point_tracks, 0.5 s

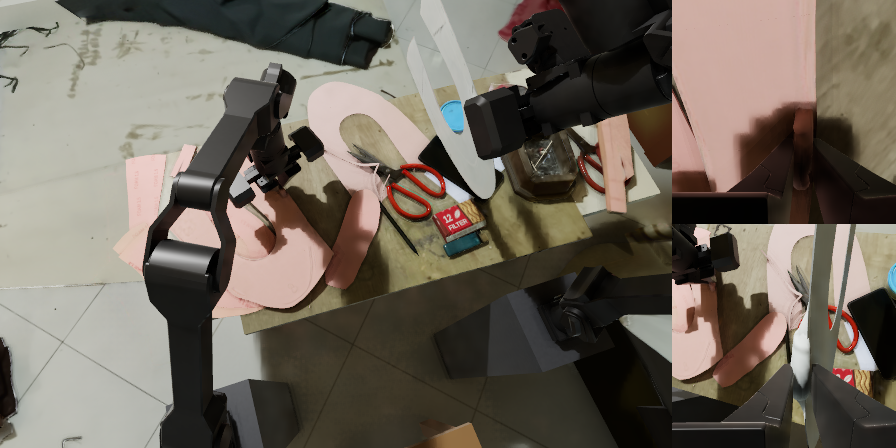R 188 -122 500, -40 1 92, 86 -36 38, 7. L -110 -73 789, 0 38 92, 80 -56 23, 7. Camera 750, 0 -37 -93
0: (587.6, 93.1, 0.390)
1: (484.3, 125.7, 0.495)
2: (500.3, 119.8, 0.506)
10: (268.7, 150.9, 0.678)
11: (283.9, 181.7, 0.792)
12: (272.2, 189.3, 0.786)

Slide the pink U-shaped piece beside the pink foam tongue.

0: (587.6, 92.9, 0.390)
1: (486.4, 124.8, 0.497)
2: (498.3, 120.4, 0.504)
10: (341.7, 155.9, 0.689)
11: (349.6, 186.8, 0.801)
12: (339.7, 189.7, 0.800)
